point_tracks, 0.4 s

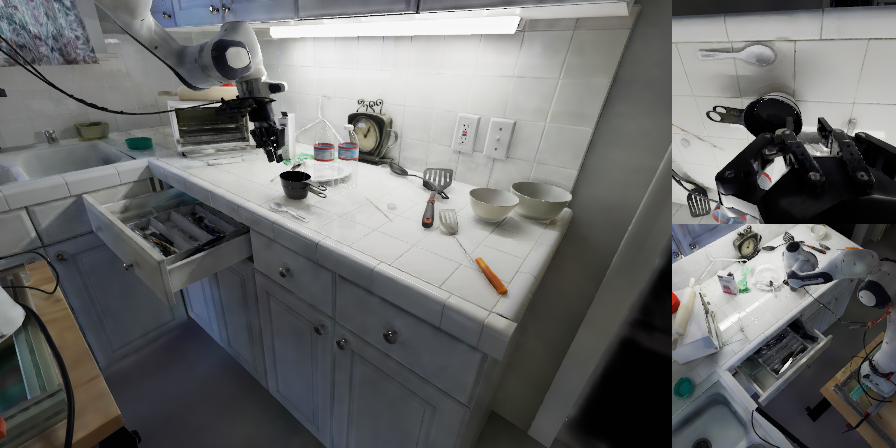R -180 -194 966, 22 87 44, -73 -16 67, 31. Camera 605, 1 -89 -46
0: (262.3, 116.9, 0.913)
1: (280.4, 158.4, 0.949)
2: (269.9, 158.0, 0.983)

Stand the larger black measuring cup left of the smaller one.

0: (267.2, 118.4, 0.928)
1: (285.4, 159.1, 0.961)
2: (275.0, 159.1, 0.996)
